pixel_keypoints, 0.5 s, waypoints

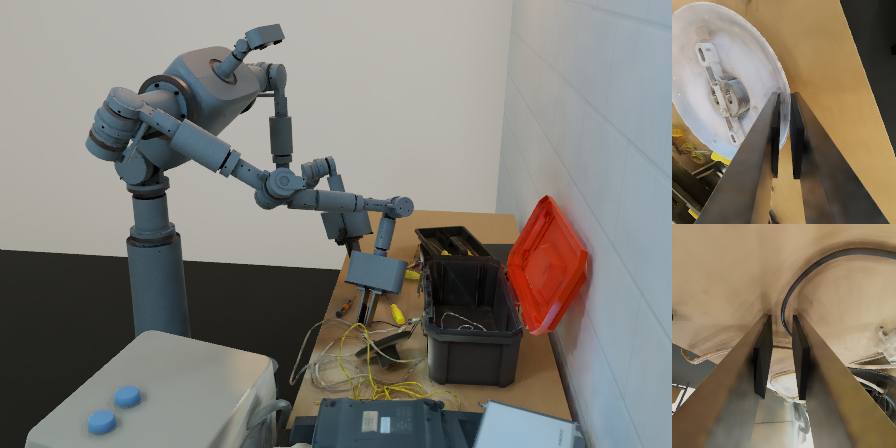R 74 253 1816, -23 97 -9, 86 16 -49, 15. L 65 121 2063, 26 95 14, -73 11 67, 7. Camera 878, 0 -94 -34

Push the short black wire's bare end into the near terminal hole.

R538575504523640501530643506 L511503500519561499524561502
